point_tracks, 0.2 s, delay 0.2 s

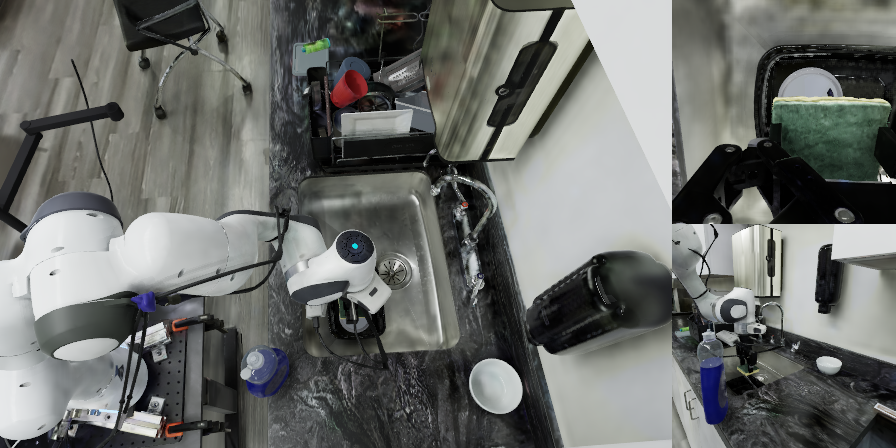R 33 197 1082, 0 46 89, -6 -89 46, 67. Camera 1085, -1 -45 -89
0: (350.7, 286.9, 0.975)
1: (350.5, 319.6, 1.062)
2: (347.8, 286.0, 1.102)

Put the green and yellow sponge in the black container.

0: (351.3, 287.3, 1.036)
1: (350.7, 310.5, 1.133)
2: (349.3, 293.3, 1.154)
